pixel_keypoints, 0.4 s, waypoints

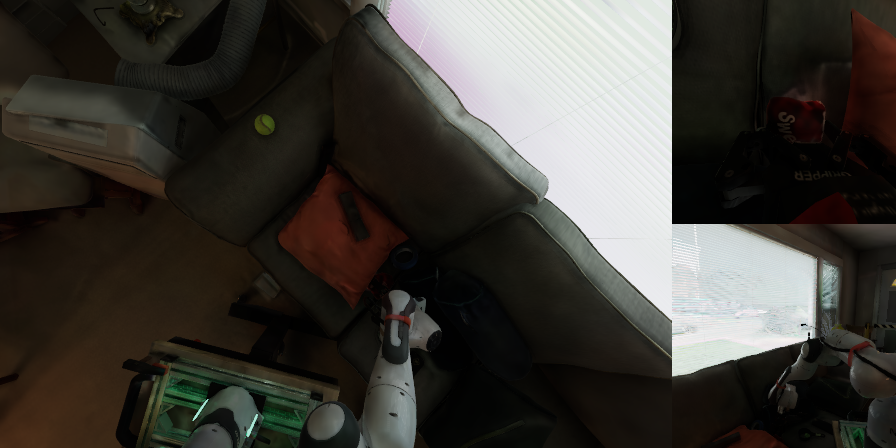R 174 252 1088, -34 -26 90, -65 -63 -43, 89. Camera 1133, 0 -7 -100

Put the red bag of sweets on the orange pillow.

R558614500546599492537585508
